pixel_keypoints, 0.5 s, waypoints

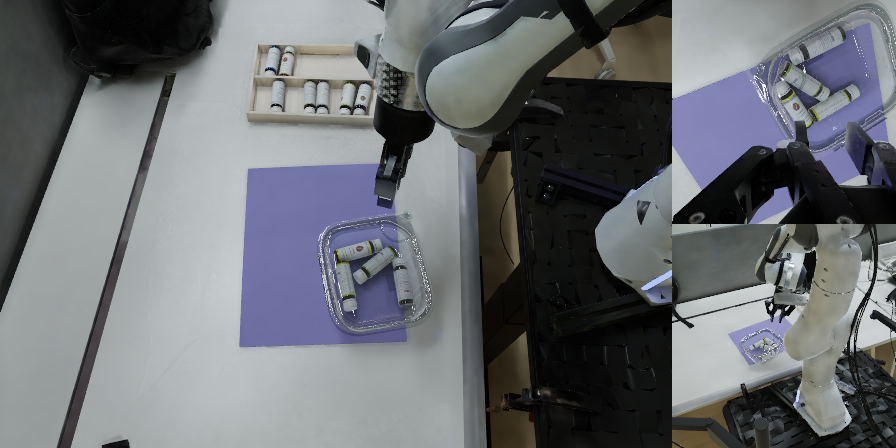R 74 -46 765, -7 65 76, -30 71 -64, 30. Camera 842, 0 -46 -89

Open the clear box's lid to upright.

R583339600571424593559475536
